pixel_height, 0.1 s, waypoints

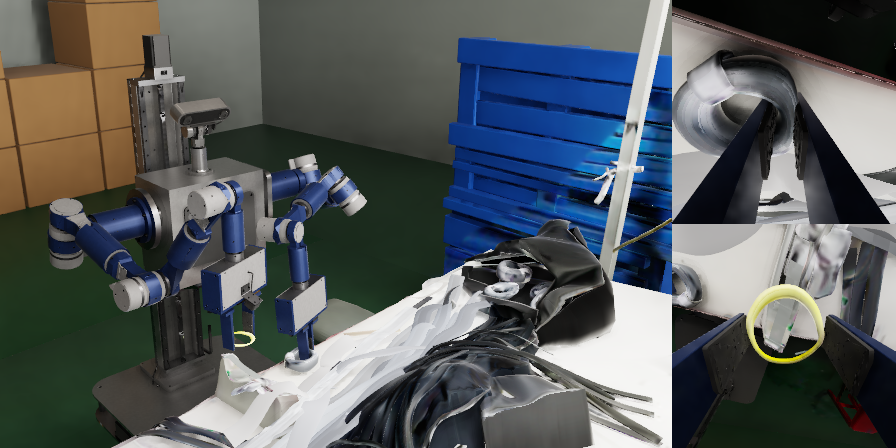R -199 704 1262, 0 100 0, -49 0 -87, 59. L -69 849 1437, 7 100 -3, 47 -1 88, 11. Base. Camera 869, 0 34 94, 100 0 0

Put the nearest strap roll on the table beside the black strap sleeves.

R239336166500499500495 L307354019500499499513 B500500500
